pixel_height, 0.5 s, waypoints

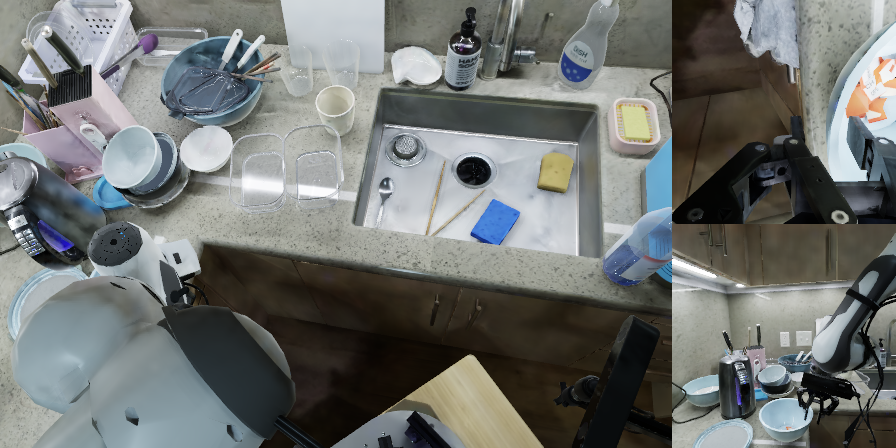R -437 895 281, -21 98 6, -93 -22 30, 38. Camera 964, -10 89 43, 99 11 0

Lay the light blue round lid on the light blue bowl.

R156294132501501500499
